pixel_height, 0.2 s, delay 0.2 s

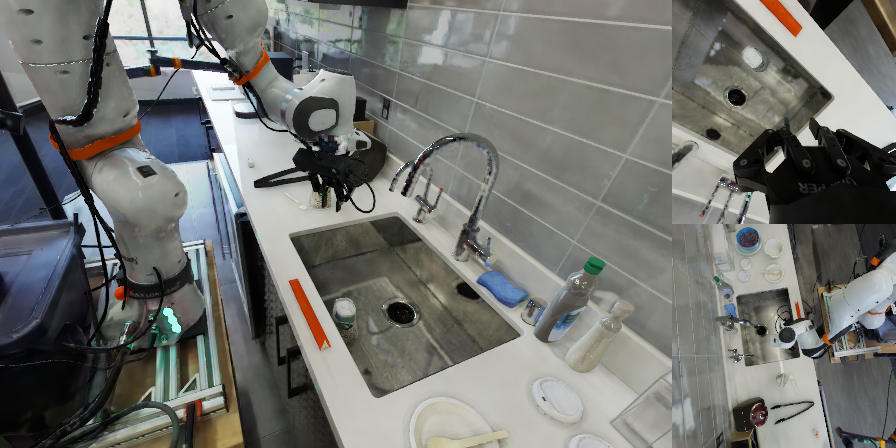R 16 478 777, 2 100 3, -88 0 47, 41. Camera 803, 3 57 82, 100 -6 0

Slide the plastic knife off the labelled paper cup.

R329191334497480502499
